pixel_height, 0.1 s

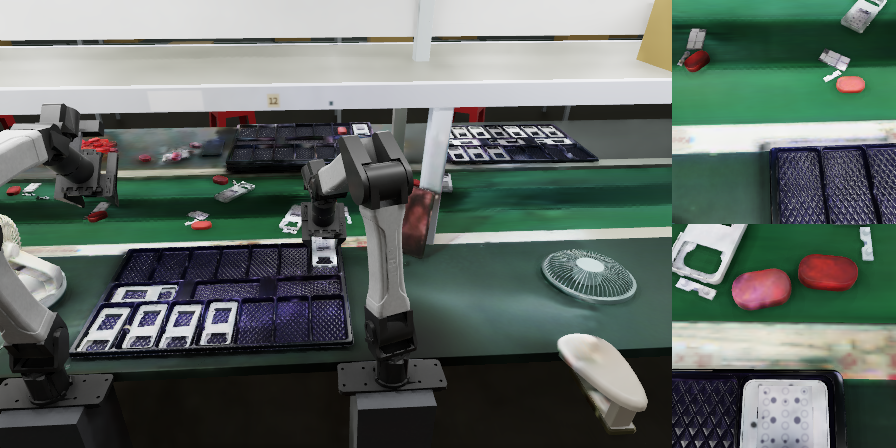R -34 633 1038, -5 80 60, 100 1 7, 56. L -529 460 942, -2 67 74, 100 -1 3, 73. Camera 677, 0 48 88, 100 0 0

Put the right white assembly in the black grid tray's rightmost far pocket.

R325252029497500499459 L099204217500500500500
